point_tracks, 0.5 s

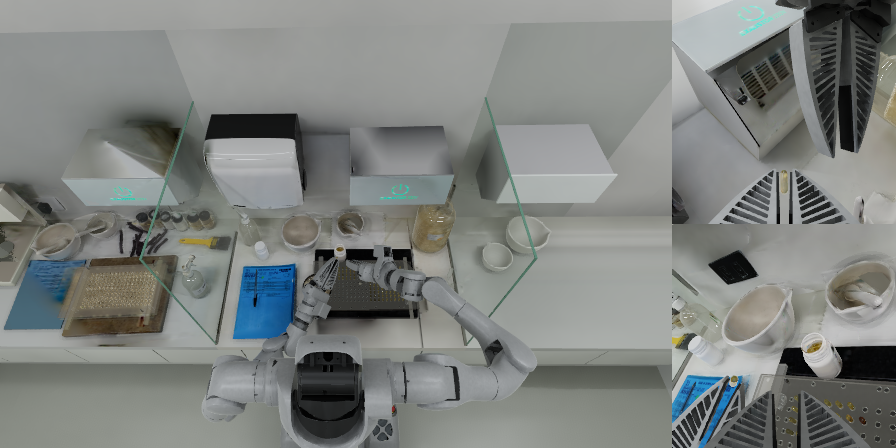R 58 145 1463, -52 -11 85, 85 4 53, 19. L -7 141 1462, 47 -87 17, 71 48 52, 9. Camera 1421, -3 -56 -83
0: (370.9, 269.6, 1.361)
1: (347.3, 263.0, 1.453)
2: (355.9, 262.9, 1.473)
10: (318.9, 290.8, 1.442)
11: (336.9, 263.6, 1.469)
12: (331.4, 260.2, 1.454)

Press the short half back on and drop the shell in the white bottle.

0: (376.3, 276.1, 1.381)
1: (353.7, 272.8, 1.476)
2: (361.0, 269.2, 1.493)
10: (318.9, 290.8, 1.441)
11: (336.8, 263.5, 1.469)
12: (331.6, 260.3, 1.454)
